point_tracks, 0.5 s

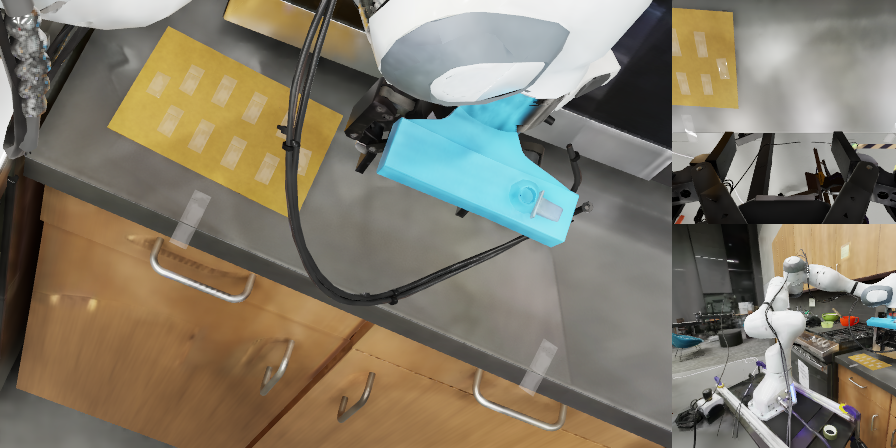R 64 -33 905, -30 41 86, 91 39 13, 88. Camera 1008, 30 -41 -86
0: (469.7, 113.3, 0.802)
1: (353.8, 158.6, 0.899)
2: (469.7, 209.6, 0.912)

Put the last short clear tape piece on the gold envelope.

done
